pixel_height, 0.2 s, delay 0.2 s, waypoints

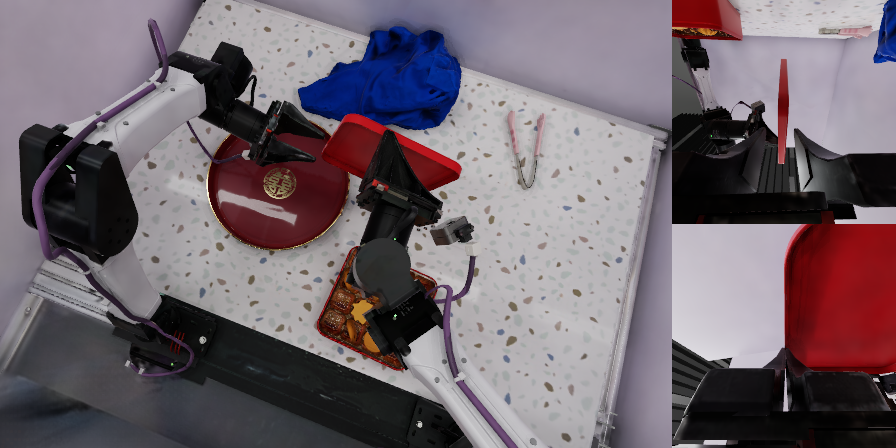R 73 450 210, 35 0 94, -24 97 9, 2. L -43 574 259, 87 34 -34, 36 3 93, 40. Camera 757, 0 98 21, 100 0 0

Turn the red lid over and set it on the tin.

R392143307501500501498 L323148182503498499483
